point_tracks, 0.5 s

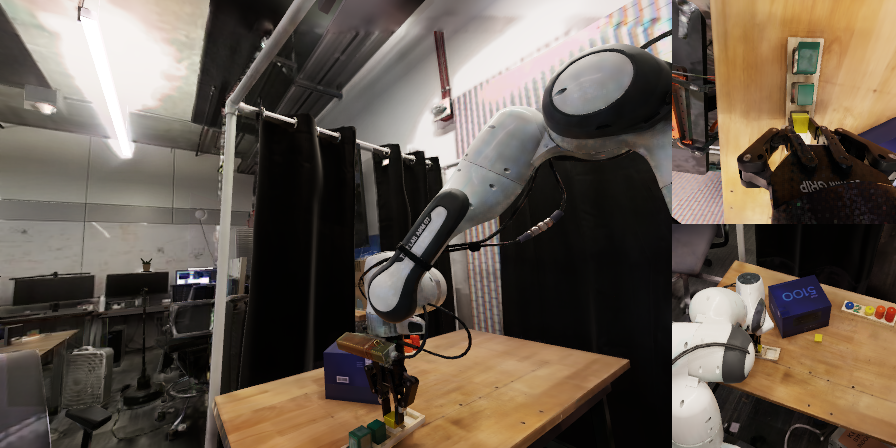R 122 409 583, 5 99 -15, -63 15 76, 27. Camera 366, -5 -99 14
0: (388.3, 355.1, 0.601)
1: (401.7, 418.7, 0.565)
2: (384.3, 410.1, 0.601)

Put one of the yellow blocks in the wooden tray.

0: (388.5, 360.8, 0.600)
1: (396.6, 422.2, 0.575)
2: (389.0, 418.3, 0.591)
